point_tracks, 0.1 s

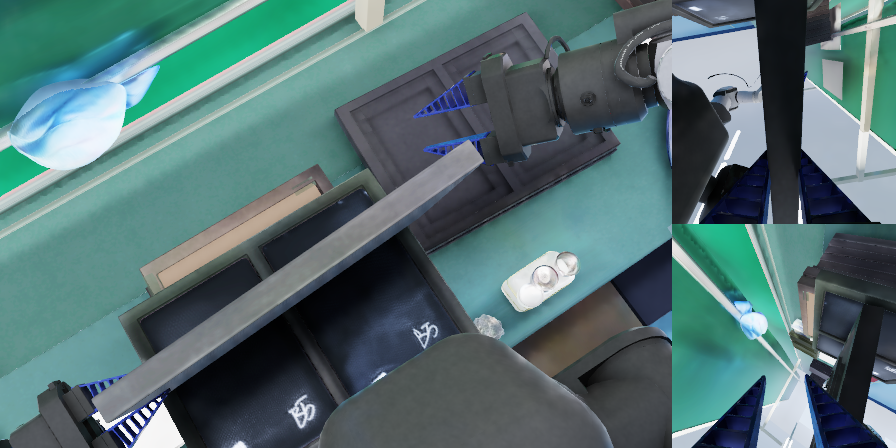R 109 -111 795, -83 12 54, 32 91 29, 40. L -190 168 705, 81 -56 17, -58 -81 9, 24. Camera 1124, 0 -28 -96
0: (527.8, 109.1, 0.731)
1: (420.8, 106.5, 0.787)
2: (434.8, 154.4, 0.804)
10: (54.3, 454.1, 0.685)
11: (143.6, 366.4, 0.707)
12: (166.9, 401.6, 0.703)

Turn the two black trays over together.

0: (530.0, 116.9, 0.745)
1: (423.8, 112.4, 0.800)
2: (436.2, 166.2, 0.809)
10: (51.1, 463.2, 0.683)
11: (146.8, 383.1, 0.706)
12: (159.6, 404.3, 0.700)
